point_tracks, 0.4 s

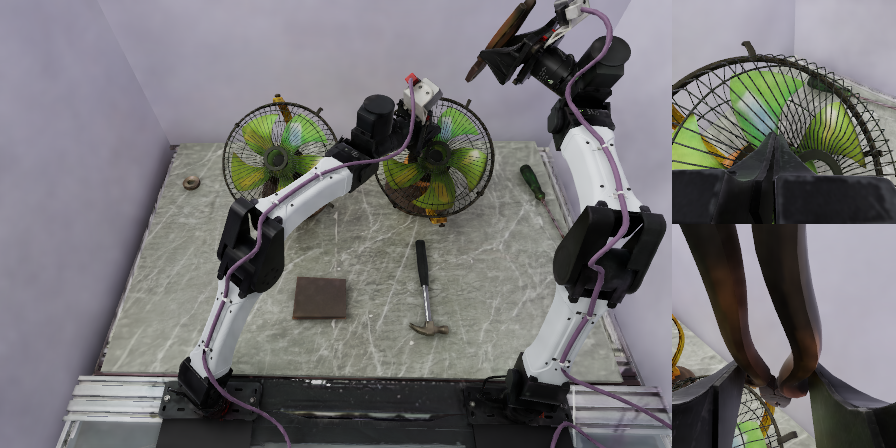R 307 -340 763, -66 -70 27, 75 -59 29, 46. L 215 -205 853, 84 -43 34, 54 69 -48, 0. Camera 872, -3 -57 -82
0: (545.7, 85.3, 0.731)
1: (484.8, 55.1, 0.754)
2: (506.5, 39.3, 0.773)
10: (392.1, 148.8, 0.813)
11: (439.4, 131.2, 0.848)
12: (433.2, 125.8, 0.858)

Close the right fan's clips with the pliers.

0: (545.2, 92.1, 0.749)
1: (494.5, 57.6, 0.787)
2: (501.4, 53.3, 0.792)
10: (391.7, 156.0, 0.827)
11: (437.0, 142.2, 0.871)
12: (431.0, 137.0, 0.881)
